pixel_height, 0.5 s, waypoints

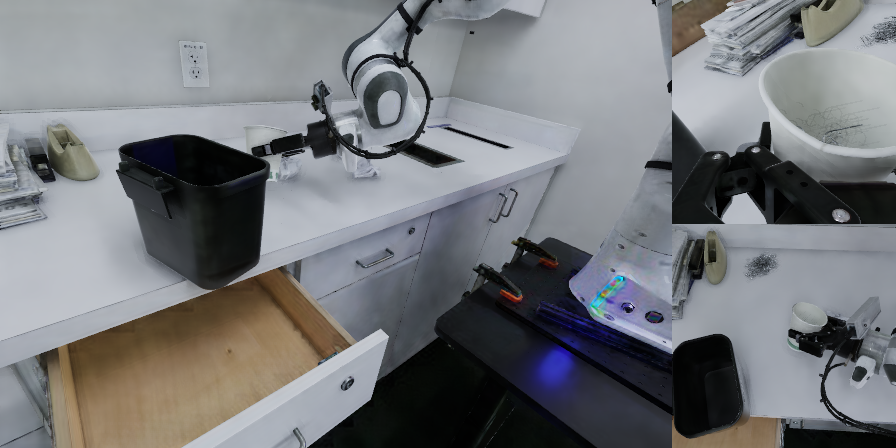R -139 246 684, -94 28 -17, -5 39 92, 77. Camera 334, 6 50 86, 99 -11 0

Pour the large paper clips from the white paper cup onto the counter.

R217152089447520498499
